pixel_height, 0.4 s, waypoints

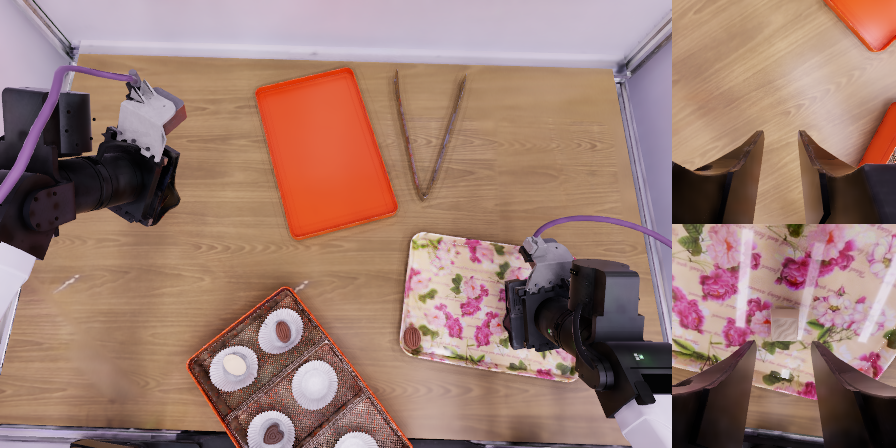R 295 688 57, -7 91 42, 99 0 16, 46. L -235 555 217, 29 82 49, 86 1 -51, 29. Camera 752, 0 96 29, 100 0 0

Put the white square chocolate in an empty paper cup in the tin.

R513321022500512500500 L164192197500500500499
